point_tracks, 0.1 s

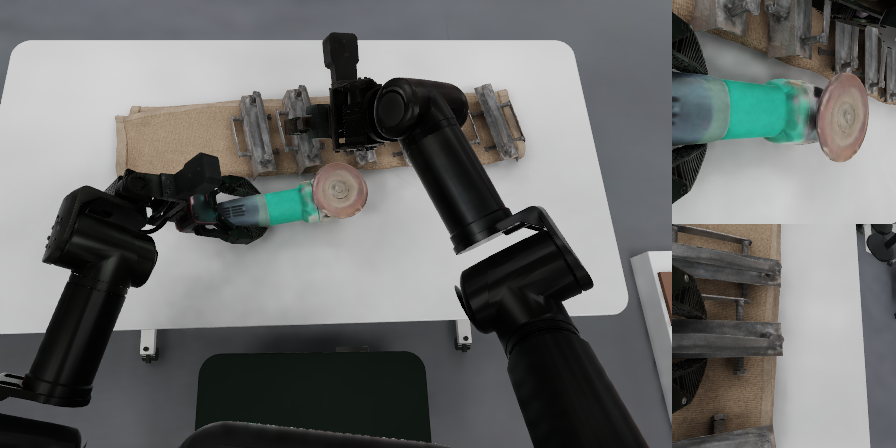R -63 -184 918, -40 -11 91, 91 -11 39, 34. L -136 -20 880, 67 8 74, 22 93 -29, 59. Camera 858, 4 -31 -95
0: (327.6, 123.1, 0.809)
1: (289.9, 128.7, 0.908)
2: (316.5, 127.7, 0.929)
10: (205.3, 206.3, 0.792)
11: (266.0, 233.2, 0.868)
12: (258.7, 193.4, 0.892)

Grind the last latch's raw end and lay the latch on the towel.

0: (329.8, 124.3, 0.817)
1: (301.0, 130.3, 0.923)
2: (310.7, 129.9, 0.931)
10: (205.2, 206.3, 0.792)
11: (264.0, 222.6, 0.874)
12: (260.5, 203.7, 0.885)
